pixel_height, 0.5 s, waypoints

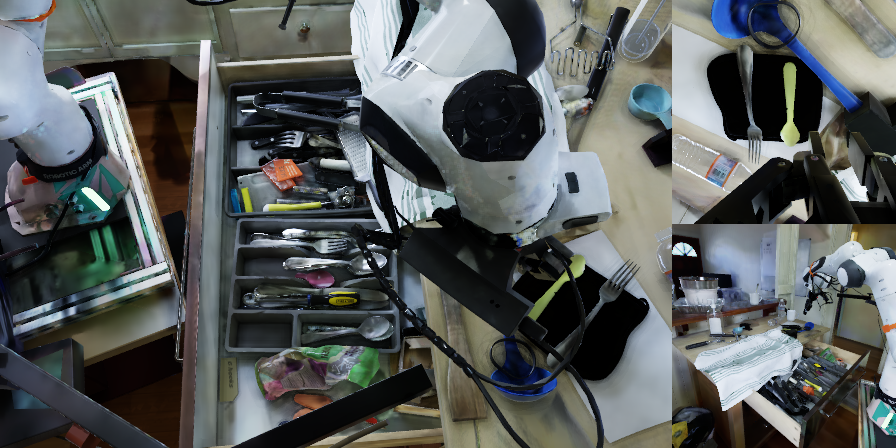R 221 631 279, 33 94 9, -69 17 70, 26. Camera 808, 0 89 46, 100 0 0

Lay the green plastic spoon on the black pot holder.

done
